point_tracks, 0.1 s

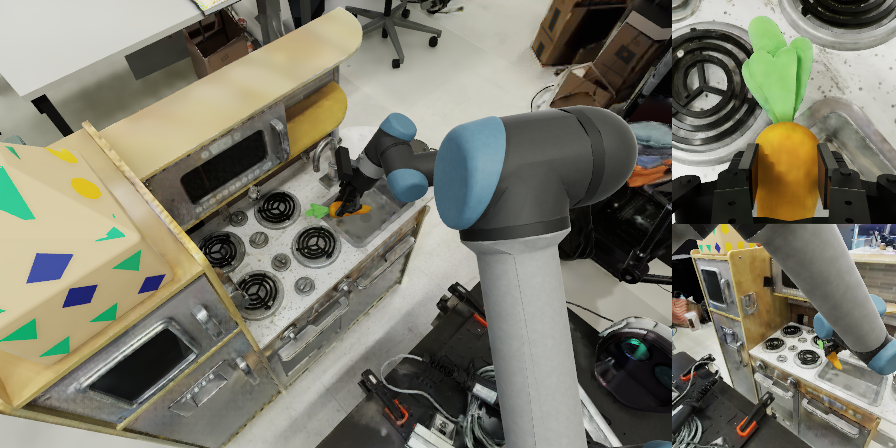R 11 -49 1061, -45 57 69, -10 -80 59, 32. Camera 1006, 0 -54 -84
0: (362.4, 176.6, 0.978)
1: (341.3, 213.1, 1.046)
2: (339.3, 198.2, 1.076)

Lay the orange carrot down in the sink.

0: (379.6, 167.9, 1.016)
1: (358.1, 199.6, 1.094)
2: (356.3, 193.9, 1.105)
